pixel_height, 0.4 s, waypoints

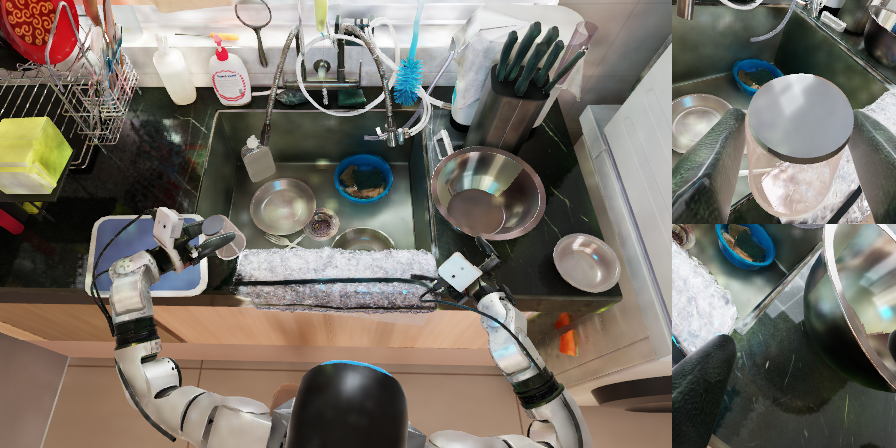R 220 763 343, -16 43 89, 67 -61 42, 78. L -244 733 391, 68 29 67, 73 -27 -63, 53. Camera 862, -2 88 48, 100 3 0

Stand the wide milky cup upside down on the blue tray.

R516273089491525457500 L181242111508480519458
